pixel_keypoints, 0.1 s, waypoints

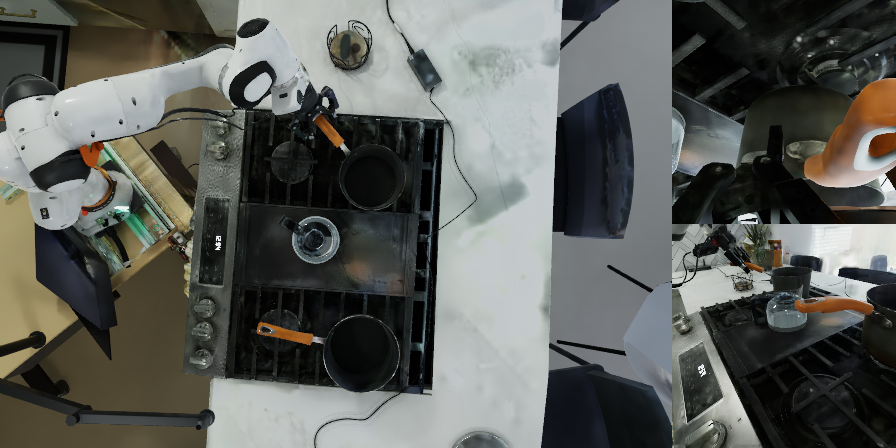R -26 -239 1305, 42 47 78, 71 -70 4, 55. Camera 1469, 0 -4 -100

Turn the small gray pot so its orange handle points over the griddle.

R468315502480377502502344501
